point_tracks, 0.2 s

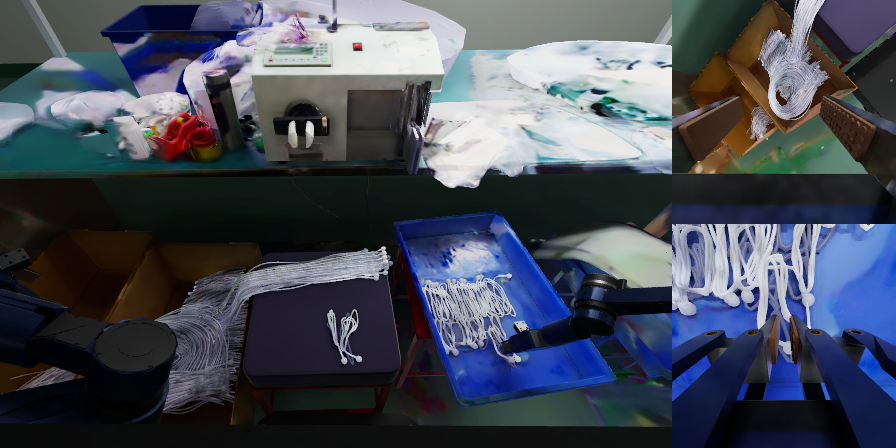R 476 348 888, -3 50 87, 99 -9 9, 10. L -524 124 578, 0 44 90, 74 60 -29, 75. Base. Camera 651, 0 -68 -73
0: (531.9, 341.6, 0.784)
1: (502.5, 349.9, 0.886)
2: (512.8, 348.6, 0.889)
10: (-21.6, 273.1, 0.470)
11: (58.3, 310.9, 0.563)
12: (33.4, 275.8, 0.592)
base: (0.000, 0.000, 0.000)

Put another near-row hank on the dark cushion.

0: (532.9, 335.6, 0.764)
1: (503.7, 344.7, 0.867)
2: (510.5, 343.7, 0.869)
10: (-21.3, 273.0, 0.470)
11: (58.5, 310.8, 0.564)
12: (33.6, 275.8, 0.592)
base: (0.000, 0.000, -0.001)
